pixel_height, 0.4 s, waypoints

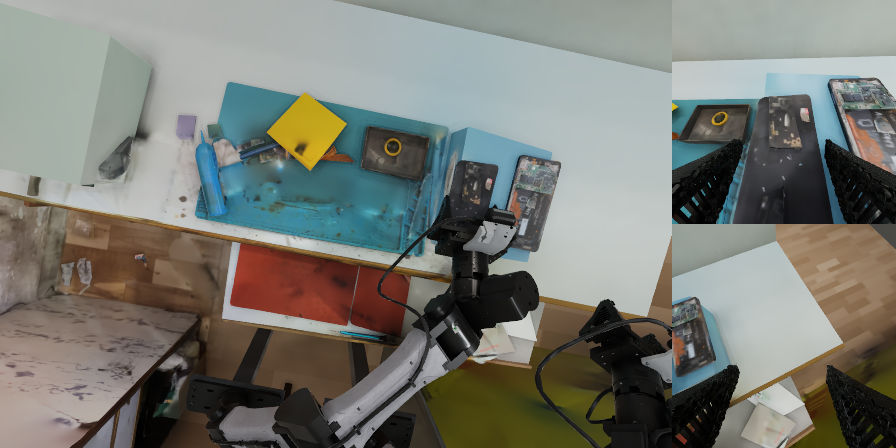R 471 614 -237, 39 77 51, 79 1 -62, 93. L 244 709 -58, 15 55 82, 98 3 -20, 87. Camera 806, 1 99 -12, 100 -1 0

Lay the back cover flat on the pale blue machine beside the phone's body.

R627324191500500500501 L480233184506500490501
